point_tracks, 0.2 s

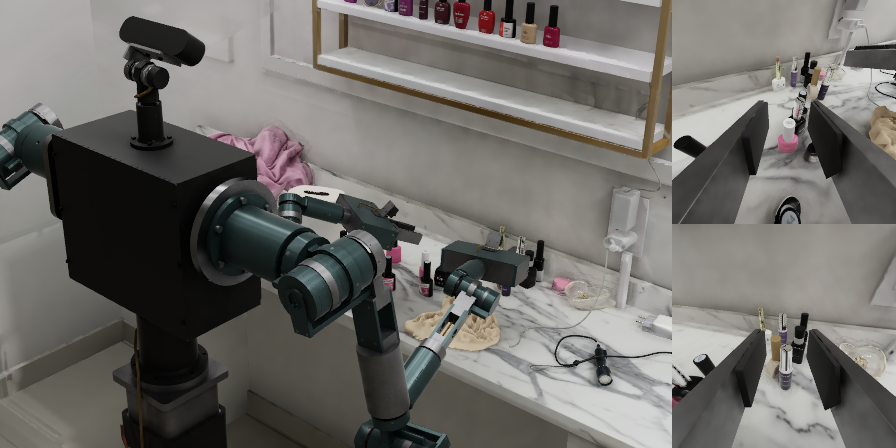R 338 55 2083, 45 -18 87, 89 20 -42, 32. L 157 21 2150, 88 23 42, 31 41 -86, 31. Base. Head 0 37. Camera 1061, 0 -90 -43
0: (483.7, 264.0, 1.978)
1: (490.9, 248.3, 2.094)
2: (515.7, 253.8, 2.072)
10: (361.5, 220.8, 2.099)
11: (416.0, 239.3, 2.128)
12: (406.9, 229.0, 2.172)
base: (0.000, 0.000, 0.000)
head: (0.000, 0.649)

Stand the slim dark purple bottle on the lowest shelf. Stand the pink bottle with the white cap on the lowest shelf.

0: (484.2, 266.1, 1.985)
1: (491.7, 250.4, 2.100)
2: (515.7, 255.8, 2.079)
10: (363.3, 223.9, 2.102)
11: (417.7, 242.4, 2.130)
12: (408.7, 232.0, 2.174)
